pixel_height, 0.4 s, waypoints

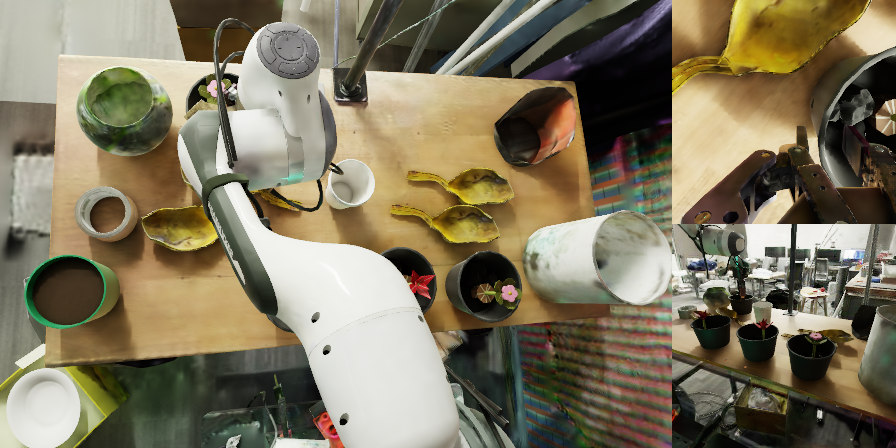R -5 742 294, -12 99 11, -72 -16 67, 29. Camera 842, 20 97 16, 98 -21 0

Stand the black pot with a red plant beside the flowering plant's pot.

R271149139497491495501
